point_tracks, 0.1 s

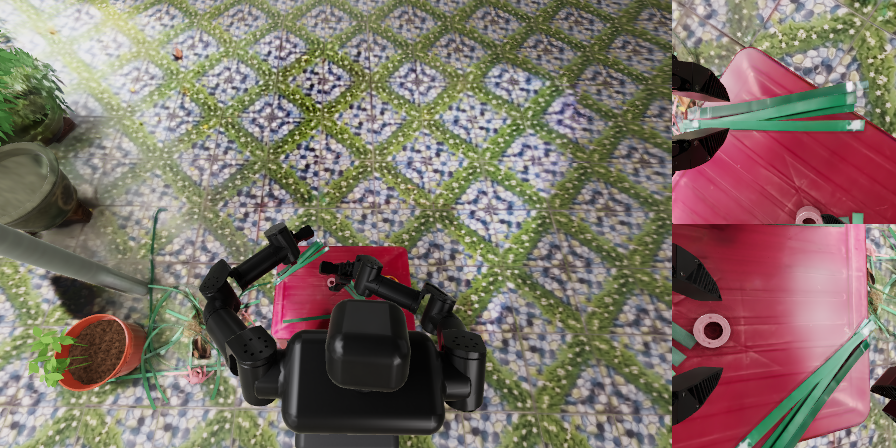R -19 248 1368, -42 34 84, 6 -91 40, 68. L -198 155 1347, 0 41 91, 55 76 -34, 28. Camera 1399, 0 -41 -91
0: (343.6, 274.2, 1.267)
1: (331.1, 289.6, 1.350)
2: (332.4, 270.1, 1.386)
10: (286.9, 250.3, 1.237)
11: (293.7, 263.7, 1.338)
12: (288.2, 255.0, 1.355)

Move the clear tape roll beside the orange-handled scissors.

0: (343.3, 274.6, 1.272)
1: (330.9, 290.0, 1.355)
2: (332.2, 270.6, 1.391)
10: (286.8, 250.2, 1.237)
11: (293.5, 263.5, 1.339)
12: (288.2, 255.0, 1.354)
